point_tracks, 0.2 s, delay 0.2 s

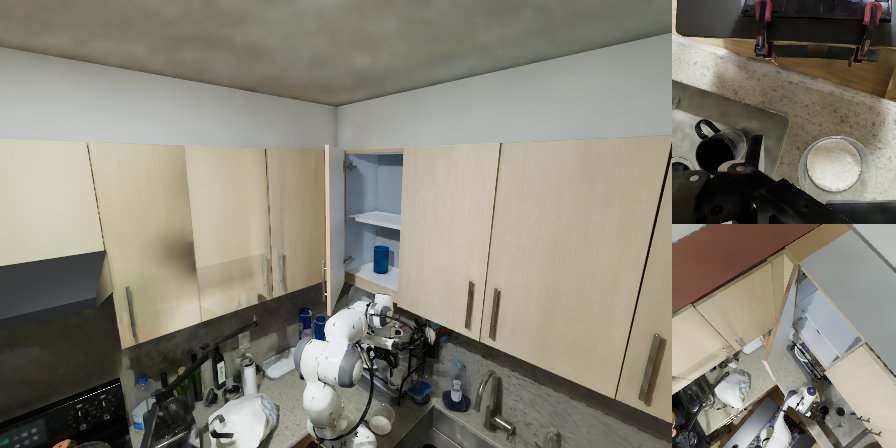R 199 657 1263, -5 99 -9, -86 1 52, 88. Camera 1285, 0 -98 -20
0: (382.5, 346.0, 1.275)
1: (393.4, 377.8, 1.236)
2: (370.3, 371.3, 1.291)

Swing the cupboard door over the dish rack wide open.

0: (382.3, 334.9, 1.271)
1: (383.9, 364.4, 1.259)
2: (370.4, 358.1, 1.293)
